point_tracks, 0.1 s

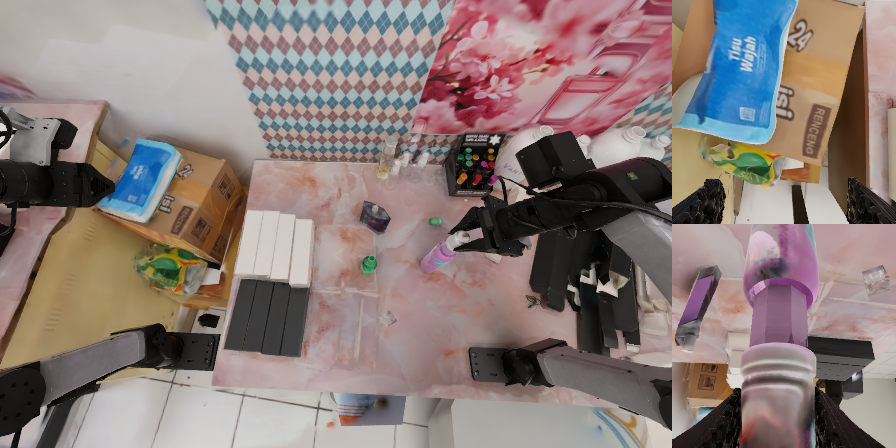R 236 31 527, -56 33 76, 6 93 -37, 34. L -426 -66 478, 4 -9 100, 100 4 -3, 59. Camera 712, -2 -37 -93
0: (526.2, 218.2, 0.436)
1: (455.4, 227.0, 0.537)
2: (461.5, 253.5, 0.517)
10: (7.4, 182.1, 0.359)
11: (114.0, 187.2, 0.477)
12: (70.2, 185.5, 0.480)

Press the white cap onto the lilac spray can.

0: (522.0, 219.8, 0.446)
1: (455.2, 236.0, 0.541)
2: (457.4, 245.7, 0.534)
10: (7.3, 182.0, 0.359)
11: (114.4, 187.2, 0.477)
12: (69.8, 185.5, 0.480)
